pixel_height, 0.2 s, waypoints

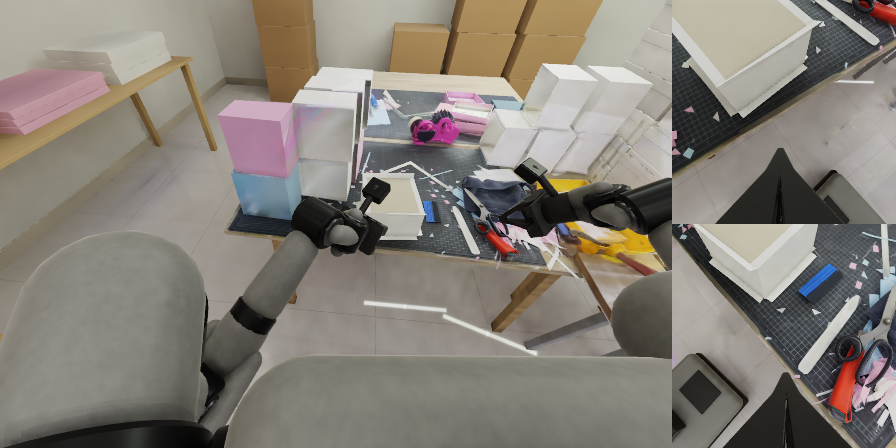R 381 429 437, -42 75 51, 77 0 64, 0. L 83 462 423, 47 70 54, 76 -1 -65, 0. Base. Camera 604, 0 72 70, 100 0 0

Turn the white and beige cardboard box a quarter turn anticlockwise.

R505218175500500500500 L372233142500500500500 B508494508
